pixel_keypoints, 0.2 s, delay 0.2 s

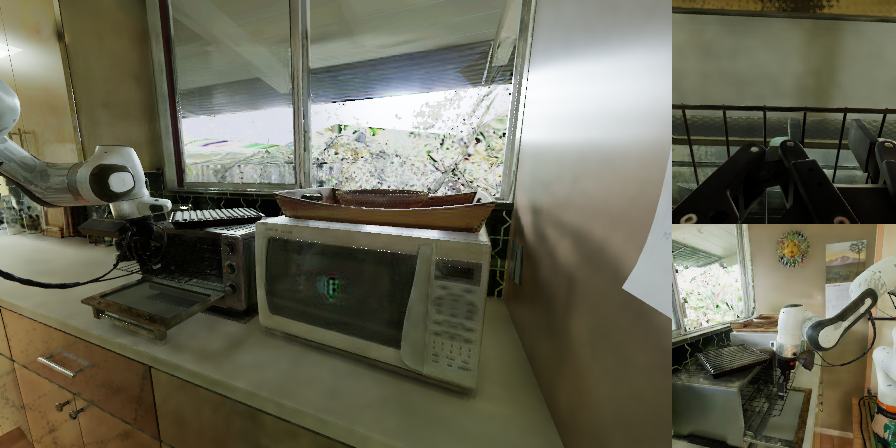R -533 136 777, 4 95 32, -93 -7 35, 41. Camera 422, 0 -98 -18

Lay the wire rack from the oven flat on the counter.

R305511496322571500310567496
